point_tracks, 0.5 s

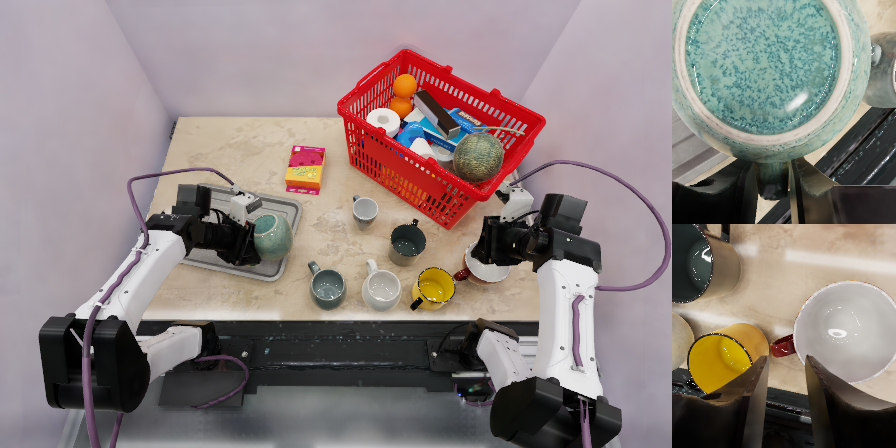R 328 61 758, -22 -10 97, 98 -2 22, 30. L -196 76 806, 59 14 80, 73 33 -60, 20. Camera 855, 0 -48 -88
0: (522.0, 262.3, 0.641)
1: (471.8, 251.5, 0.752)
2: (491.5, 250.6, 0.763)
10: (209.9, 252.0, 0.711)
11: (259.2, 258.9, 0.794)
12: (249.4, 252.4, 0.818)

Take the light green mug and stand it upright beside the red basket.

0: (492.5, 261.5, 0.638)
1: (440.1, 240.0, 0.731)
2: (457.8, 238.8, 0.752)
10: (219.2, 240.5, 0.682)
11: (274.1, 237.5, 0.751)
12: (269.8, 235.9, 0.766)
